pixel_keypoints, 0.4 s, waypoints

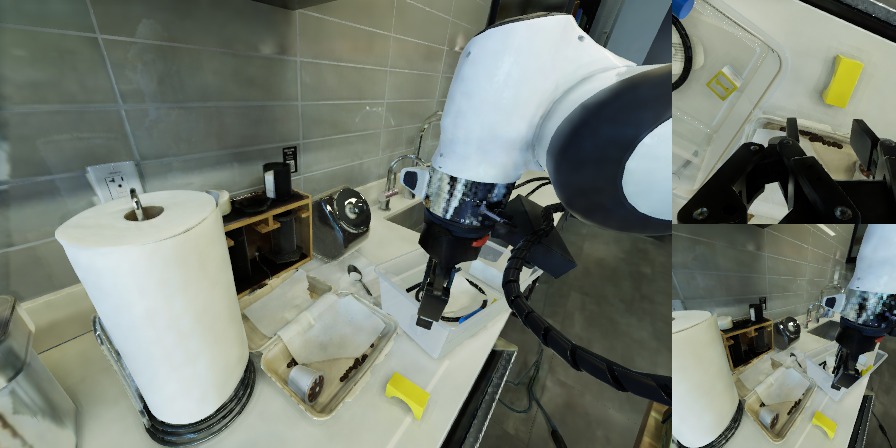R 135 127 397, -6 86 50, -41 44 -80, 46. Camera 453, 3 -89 -46

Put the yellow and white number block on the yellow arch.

R633482715597559658615594653
